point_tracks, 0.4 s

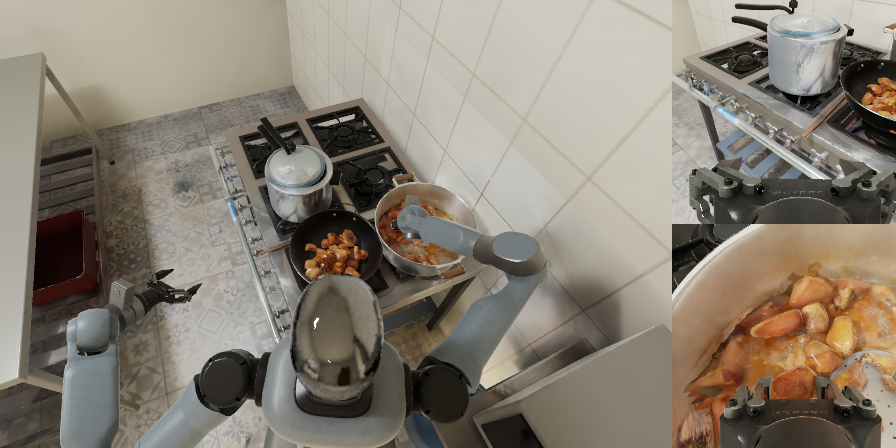R 253 17 1387, 4 10 99, 99 11 -5, 45. L -445 158 1061, 34 -27 90, 90 37 -23, 103. Camera 1210, 2 -57 -82
0: (405.2, 225.4, 1.268)
1: (392.3, 227.4, 1.389)
2: (408.8, 229.3, 1.385)
10: (155.7, 294.7, 0.954)
11: (204.5, 285.0, 1.047)
12: (171.6, 268.3, 1.076)

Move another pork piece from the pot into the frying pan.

0: (402.2, 221.3, 1.230)
1: (390.0, 223.8, 1.350)
2: (405.1, 225.3, 1.348)
